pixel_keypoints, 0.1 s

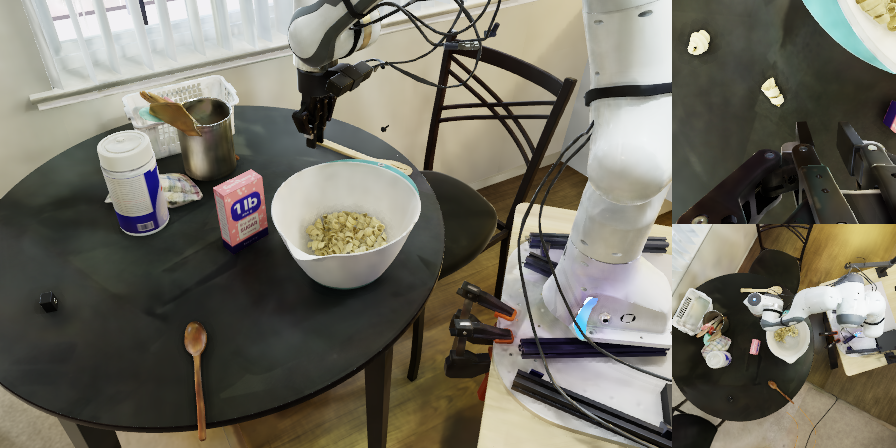R -45 -182 1246, -2 79 61, -53 51 -68, 24. Camera 839, 0 -77 -64

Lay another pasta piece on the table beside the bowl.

R485312421491378439477396438
